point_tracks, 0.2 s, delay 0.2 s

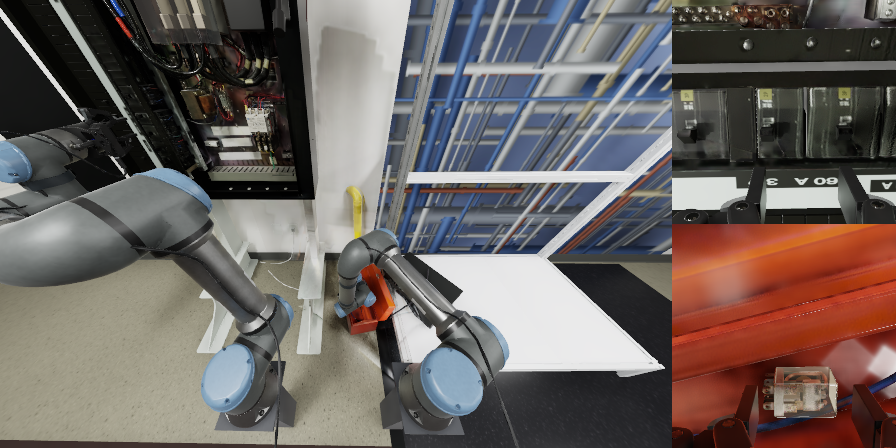R 108 534 1267, 0 77 64, -6 64 -76, 53. L -694 -320 626, 1 -65 76, 0 76 65, 42. Camera 1362, 0 -76 -64
0: (353.1, 294.1, 1.190)
1: (352.1, 298.4, 1.295)
2: (352.1, 308.9, 1.239)
10: (90.4, 138.2, 0.534)
11: (133.3, 137.3, 0.646)
12: (119.9, 116.8, 0.606)

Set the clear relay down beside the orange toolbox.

0: (353.1, 294.4, 1.193)
1: (352.1, 298.6, 1.298)
2: (352.1, 309.2, 1.242)
10: (90.5, 138.2, 0.535)
11: (133.5, 137.4, 0.646)
12: (119.9, 116.8, 0.606)
